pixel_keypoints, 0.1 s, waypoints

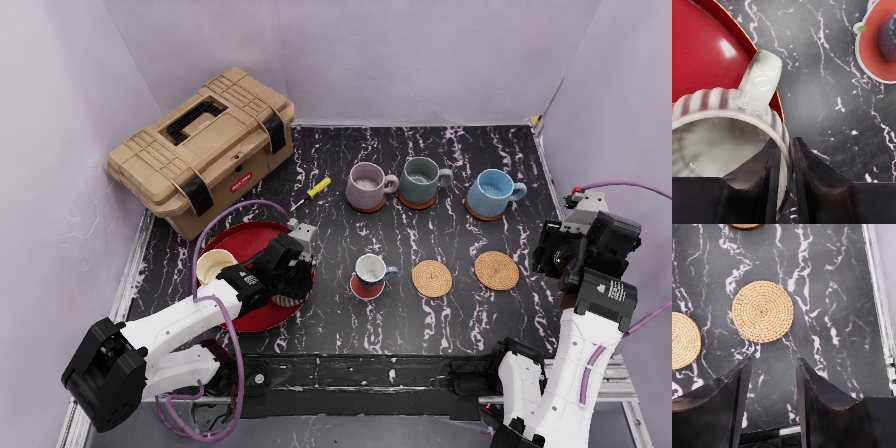R 413 58 798, 17 -31 93, 98 17 -13, 35. L -68 138 949, 41 -5 91, 89 21 -39, 8. Camera 947, -2 -52 -86

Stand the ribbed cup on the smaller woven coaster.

R732585499697542499722548500 L439592449473579456465575453
